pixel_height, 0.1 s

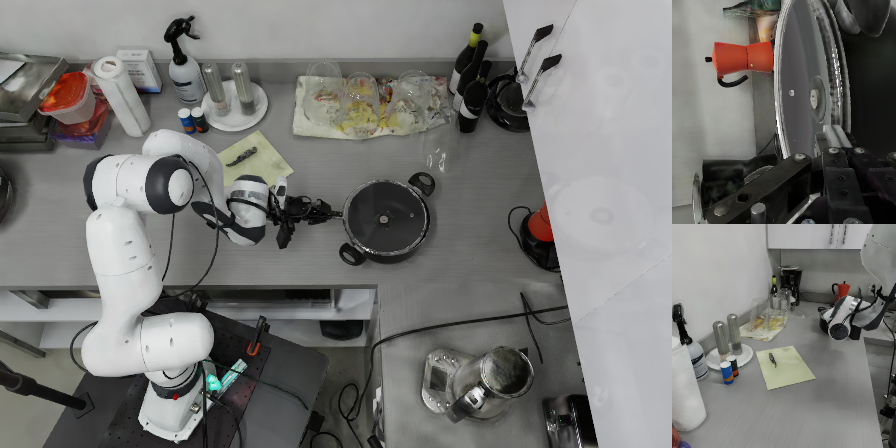R 10 1348 711, 97 25 -1, -25 97 1, 0. Camera 1474, 0 89 45, 100 0 0

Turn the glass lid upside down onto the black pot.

R344215119499500500500
